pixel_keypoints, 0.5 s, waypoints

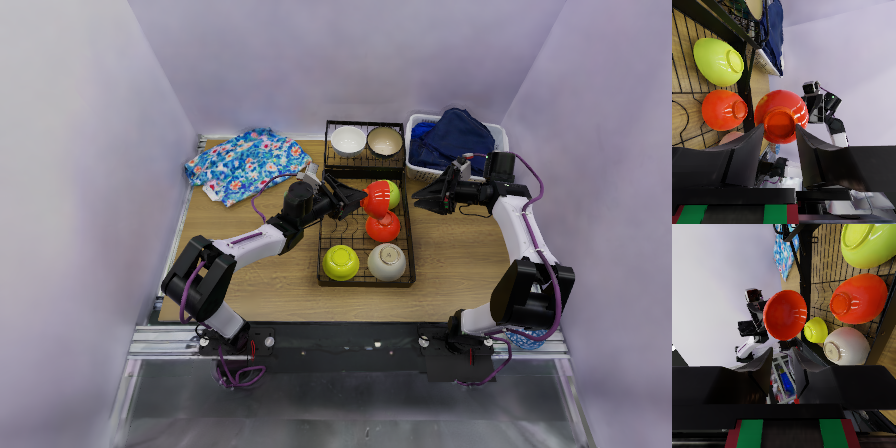R 216 -68 849, -86 -17 48, 32 55 77, 30. L 62 -72 888, 77 -47 44, 23 -44 -87, 50. Camera 949, 1 -49 -87

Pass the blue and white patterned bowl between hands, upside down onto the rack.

R656515457613517536624529505 L492460507519449583512453532
